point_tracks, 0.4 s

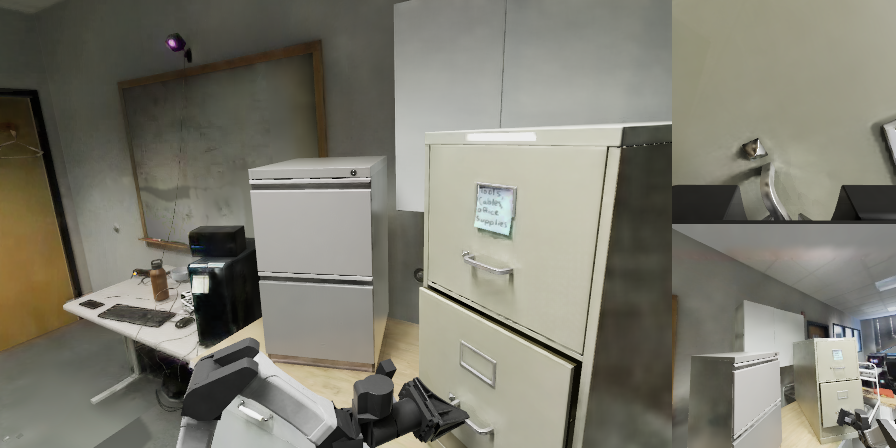R 247 386 748, 90 -11 43, 18 -79 -59, 17. Camera 779, -5 -97 -23
0: (412.0, 441.3, 0.697)
1: (457.6, 423.8, 0.759)
2: (464.7, 414.7, 0.738)

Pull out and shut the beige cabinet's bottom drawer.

0: (421.4, 436.8, 0.707)
1: (467.6, 417.2, 0.764)
2: (471.8, 413.0, 0.751)
